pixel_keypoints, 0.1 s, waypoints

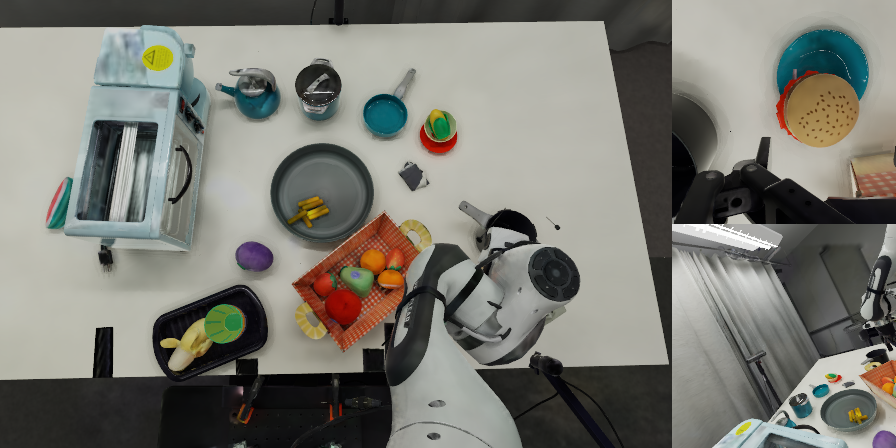R 268 131 804, -1 20 98, -87 49 -11, 87. Camera 920, 1 -20 -98

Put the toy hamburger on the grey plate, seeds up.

R641592559643576550600616550
